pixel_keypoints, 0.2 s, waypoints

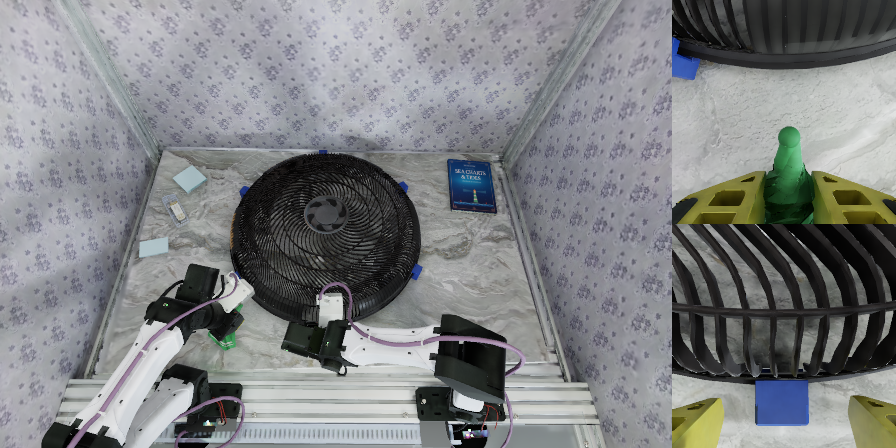R -15 257 925, -3 1 100, 100 -4 3, 64. L -250 221 909, 22 24 95, 76 57 -32, 20. Camera 968, 2 -51 -86

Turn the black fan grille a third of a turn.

R495681514485660513502658512 L370636500400640504395632497
